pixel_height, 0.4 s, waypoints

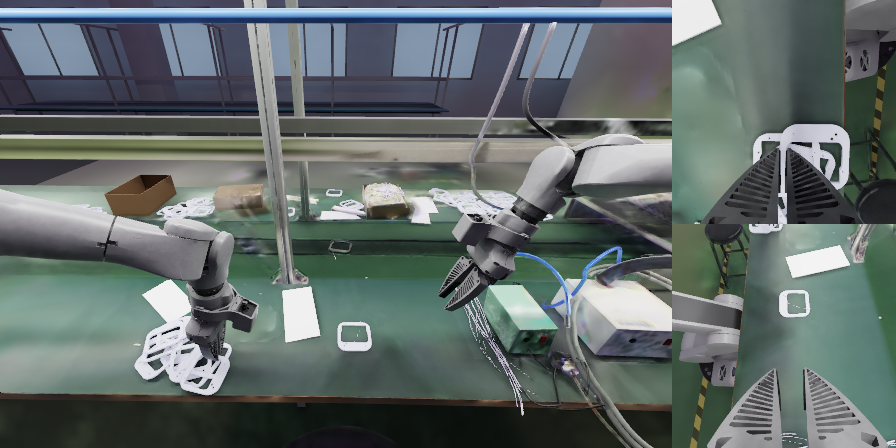R 260 466 454, -41 91 -1, -1 0 100, 32. L -290 604 407, -19 98 6, -13 3 -99, 6. Base. Camera 627, 0 51 86, 100 0 0

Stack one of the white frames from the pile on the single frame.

R448299161500500499501 L213351043500501502494 B500500500
